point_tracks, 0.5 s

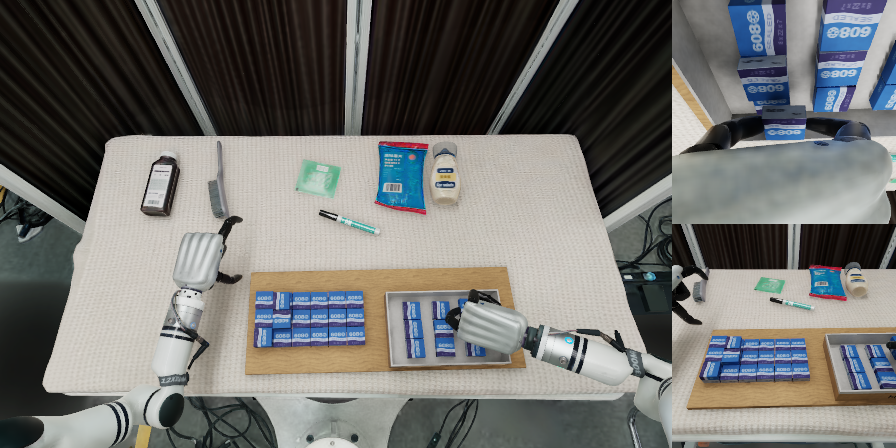R 265 171 811, 1 -7 100, -100 -4 1, 32, tips -3 97 119, -14 128 140, -19 78 87, -34 80 74, -52 78 70. L -198 51 831, 56 -9 82, 5 -99 -14, 105, tips 9 67 142, 20 161 140, 24 79 86, 38 78 74, 53 77 64. Camera 873, 0 -40 -92
0: (491.9, 330.4, 0.691)
1: (483.0, 311.0, 0.810)
2: (456.5, 309.9, 0.811)
3: (-0.003, 0.097, 0.119)
4: (-0.014, 0.128, 0.140)
5: (-0.019, 0.078, 0.087)
6: (-0.034, 0.080, 0.074)
7: (-0.052, 0.078, 0.070)
10: (187.6, 258.3, 0.732)
11: (239.1, 218.6, 0.822)
12: (237.9, 278.8, 0.840)
13: (0.009, 0.067, 0.142)
14: (0.020, 0.161, 0.140)
15: (0.024, 0.079, 0.086)
16: (0.038, 0.078, 0.074)
17: (0.053, 0.077, 0.064)

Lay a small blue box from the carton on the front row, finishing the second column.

0: (423.2, 340.6, 0.665)
1: (415.1, 319.2, 0.785)
2: (399.3, 318.4, 0.784)
